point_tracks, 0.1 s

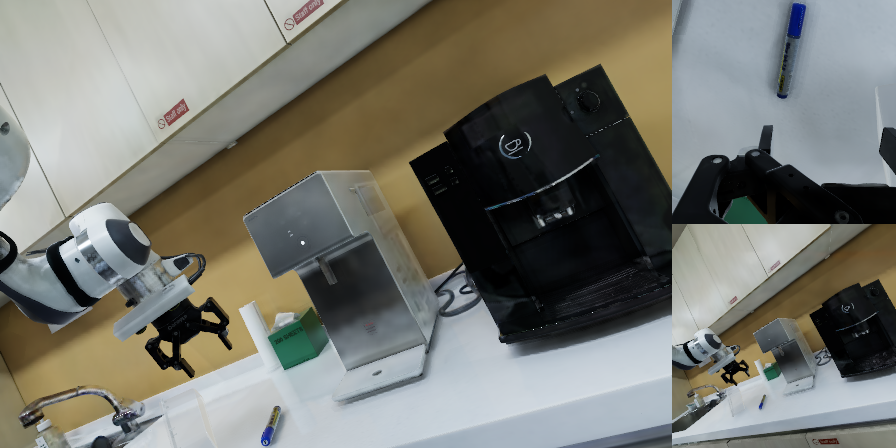R -238 262 735, 53 81 23, -80 57 -16, 81. Camera 272, -46 -89 3
0: (172.4, 313.2, 0.708)
1: (234.3, 344.4, 0.743)
2: (189.3, 377.6, 0.727)

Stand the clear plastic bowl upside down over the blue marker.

0: (151.5, 310.5, 0.742)
1: (214.3, 337.3, 0.779)
2: (168.0, 375.8, 0.747)
